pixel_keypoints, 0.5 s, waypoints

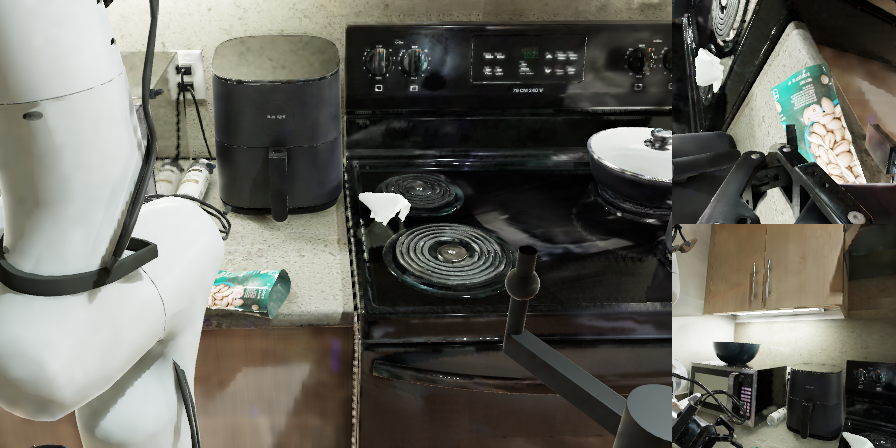R -208 101 1049, 71 21 67, -28 96 -1, 60. Camera 697, 0 -86 -51

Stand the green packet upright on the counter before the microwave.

R294625513368589512362660514
